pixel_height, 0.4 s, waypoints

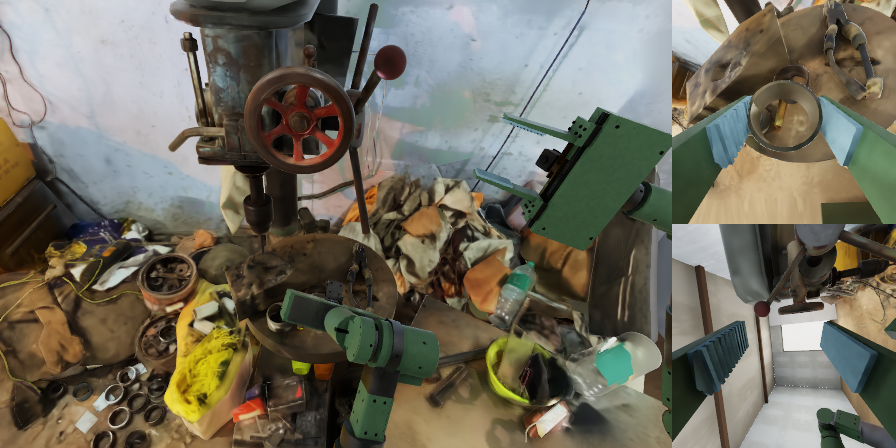R 206 199 395, -95 -21 24, -24 96 -12, 65. L -7 561 435, -18 69 70, 95 31 -6, 54. Camera 918, 3 63 77, 100 -4 0

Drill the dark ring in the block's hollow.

R500150719500499501499 L321319314507465467460
